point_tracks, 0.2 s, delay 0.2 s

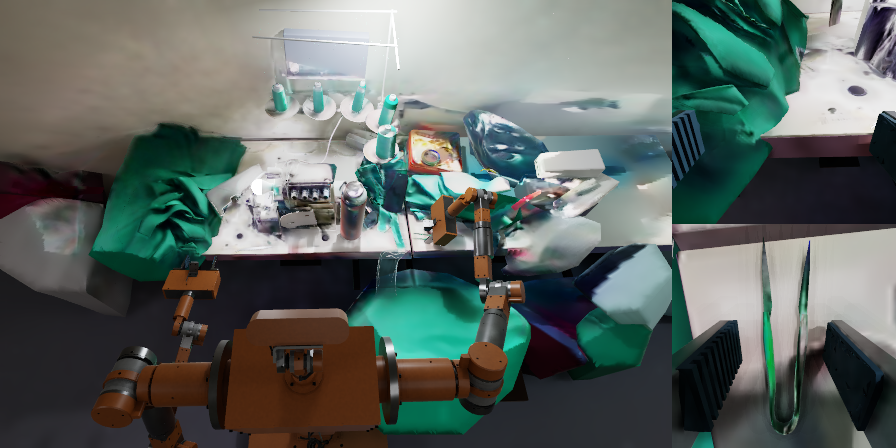R 349 42 1495, -27 47 84, 6 -86 50, 45. L -467 126 1368, -3 -60 80, 100 2 5, 88. Camera 1336, 2 -50 -87
0: (444.1, 219.9, 1.394)
1: (428.7, 242.6, 1.478)
2: (427.6, 227.6, 1.511)
10: (192.2, 285.6, 1.272)
11: (217.1, 260.7, 1.370)
12: (185.5, 260.1, 1.365)

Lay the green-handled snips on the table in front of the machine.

0: (443.8, 220.7, 1.398)
1: (428.2, 243.3, 1.482)
2: (427.2, 228.3, 1.515)
10: (192.1, 285.6, 1.272)
11: (217.1, 260.7, 1.370)
12: (185.5, 260.1, 1.365)
